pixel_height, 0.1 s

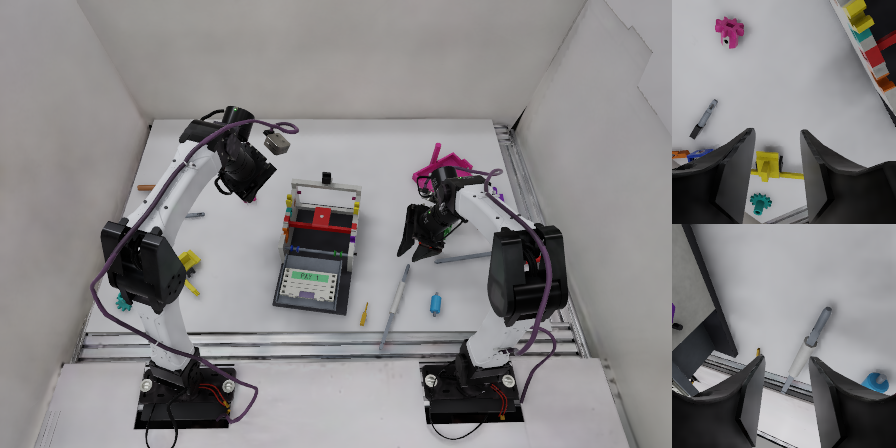R 173 868 456, -40 91 6, 90 40 -14, 35. L -211 762 561, 14 93 35, 72 15 -68, 39. Camera 946, 0 85 53, 100 0 0

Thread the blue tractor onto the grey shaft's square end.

R409258077484506490501 L237190175506480505501
